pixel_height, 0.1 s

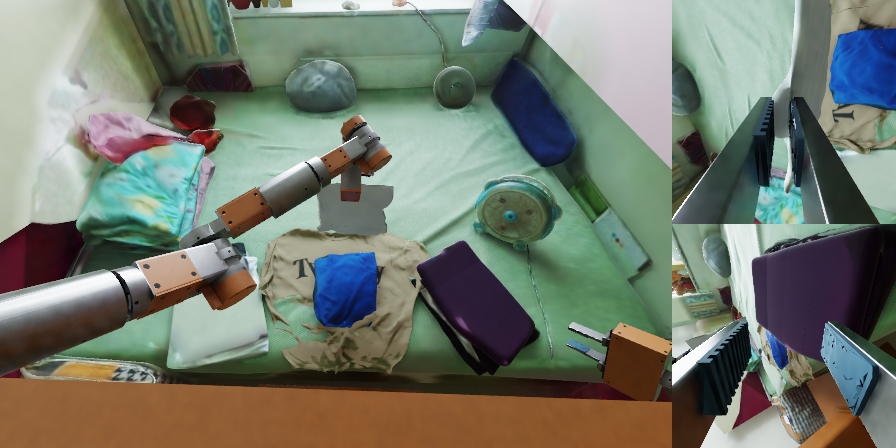R 589 802 259, -54 49 68, 21 87 -46, 46. L 35 599 606, 2 89 46, -4 46 -89, 9. Base. Camera 1015, 0 79 61, 100 1 0

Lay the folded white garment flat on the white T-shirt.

R575337213500500500501 L350179416500500500491 B500500500
